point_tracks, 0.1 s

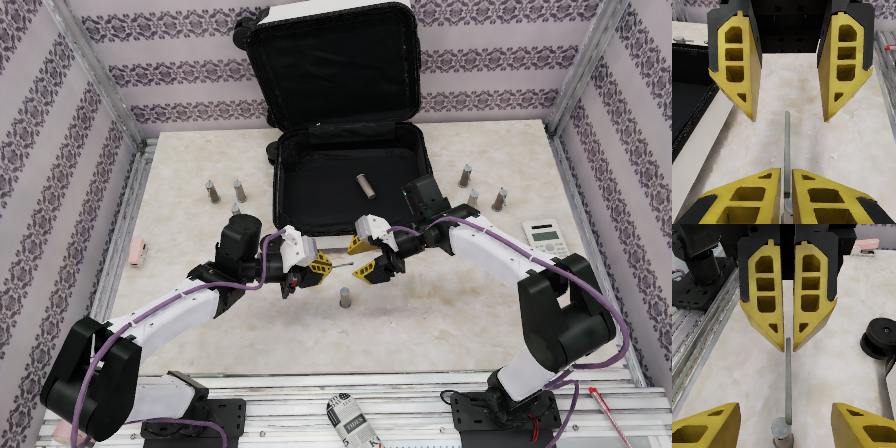R 38 73 903, -88 38 29, -18 -82 55, 44. L -19 85 902, 94 3 35, 18 82 -54, 3. Camera 977, -4 -54 -84
0: (412.2, 238.4, 0.867)
1: (358.6, 275.9, 0.885)
2: (352.1, 247.6, 0.920)
10: (265.3, 267.9, 0.860)
11: (327.3, 272.9, 0.896)
12: (325.3, 262.4, 0.908)

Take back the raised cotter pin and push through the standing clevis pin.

0: (412.2, 238.3, 0.867)
1: (358.6, 276.0, 0.885)
2: (352.0, 247.3, 0.920)
10: (265.2, 268.0, 0.860)
11: (327.1, 272.3, 0.896)
12: (325.4, 263.1, 0.907)
